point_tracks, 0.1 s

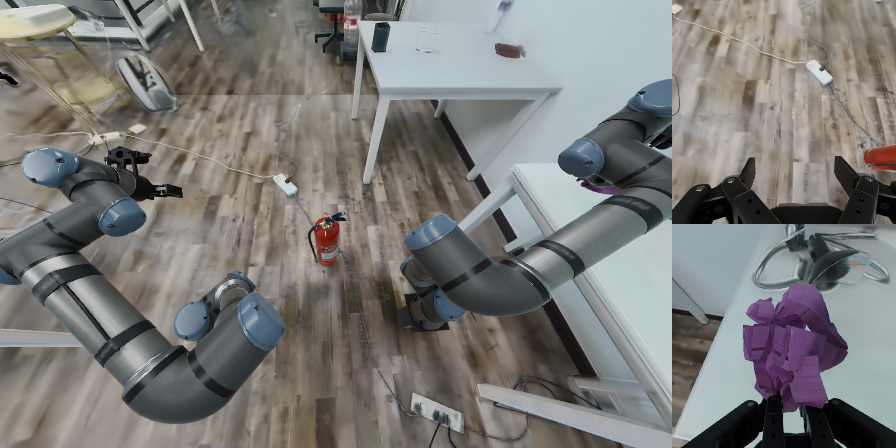R 773 -136 633, 50 33 80, 24 83 -49, 19. L -570 -95 693, -10 4 99, 99 -7 10, 88. Camera 1287, 3 -52 -86
0: (607.2, 157.1, 0.537)
1: (580.2, 175.6, 0.643)
2: (590.7, 184.7, 0.623)
10: (137.1, 188.4, 0.574)
11: (184.8, 195.1, 0.698)
12: (150.7, 197.0, 0.687)

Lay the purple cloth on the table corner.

0: (601.5, 162.2, 0.554)
1: (574.8, 182.9, 0.658)
2: (579.9, 187.5, 0.648)
